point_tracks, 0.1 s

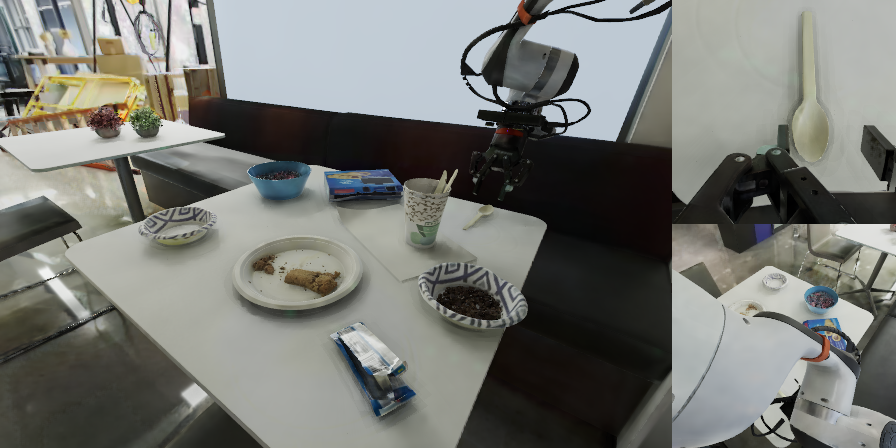R 375 -75 808, -34 94 6, -71 -30 63, 57. Camera 345, 0 -89 -45
0: (506.5, 147.2, 0.801)
1: (504.8, 197.5, 0.783)
2: (473.2, 190.0, 0.832)

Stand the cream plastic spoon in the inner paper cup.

0: (509.9, 148.8, 0.797)
1: (507.7, 199.4, 0.781)
2: (475.8, 191.4, 0.828)
